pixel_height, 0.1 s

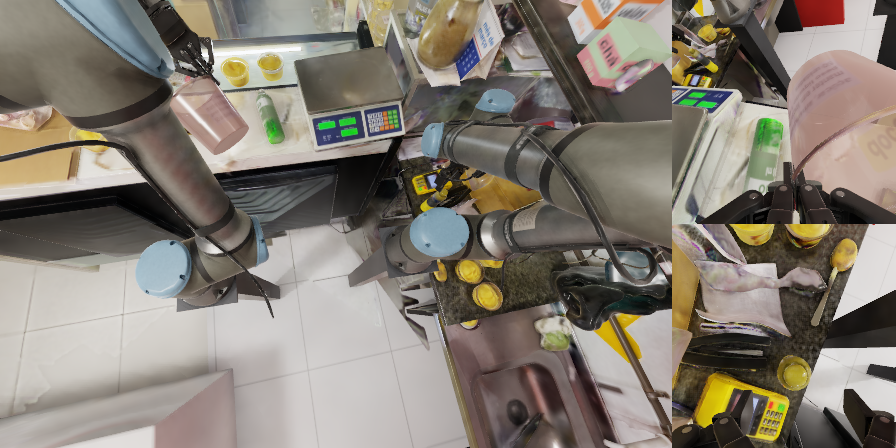R 441 740 392, 7 97 -24, -83 -8 -55, 81. L -297 559 591, 53 78 -33, -81 35 -48, 4. Camera 751, 7 95 31, 100 -8 0

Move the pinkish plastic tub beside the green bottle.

R447185011500500500499 L222078207523510521497
